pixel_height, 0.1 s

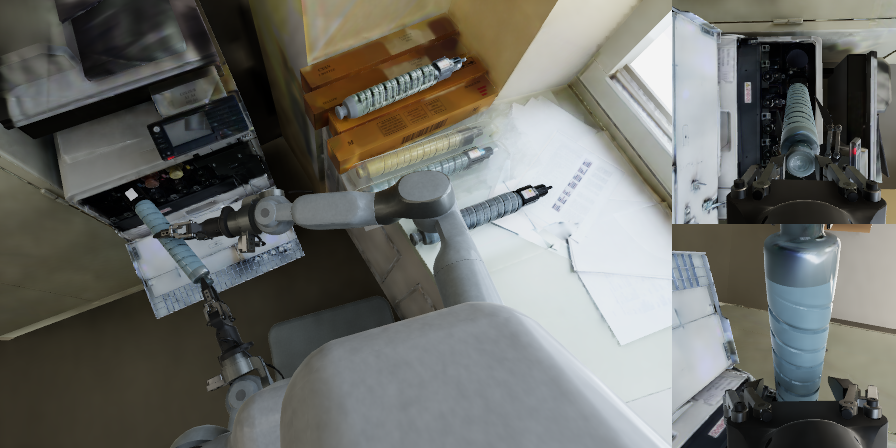R -435 825 271, -95 29 -9, -26 -93 -25, 75. L -318 824 152, -48 0 88, -1 -100 0, 33. Camera 839, 0 94 35, 100 0 0

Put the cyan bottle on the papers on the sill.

R167236015500500500501 L206283014500500500467
